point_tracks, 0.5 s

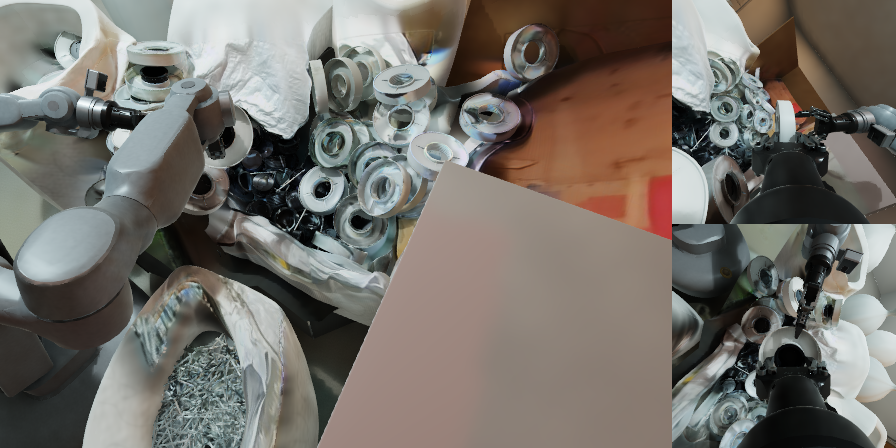R -267 -201 1005, -15 -9 98, -15 -98 -12, 72. L -327 -213 1016, 99 16 3, 1 13 -99, 34. Camera 1119, 0 -45 -89
0: (209.7, 127.8, 0.887)
1: (220.4, 154.7, 1.011)
2: (212.9, 113.4, 1.000)
10: (138.8, 120.8, 1.012)
11: (187.9, 128.9, 0.989)
12: (195.3, 130.8, 1.042)

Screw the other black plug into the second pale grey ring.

0: (209.0, 127.5, 0.870)
1: (215.9, 145.8, 0.990)
2: (215.8, 122.1, 0.985)
10: (138.7, 120.7, 1.009)
11: (190.0, 129.3, 1.000)
12: (193.0, 130.0, 1.020)
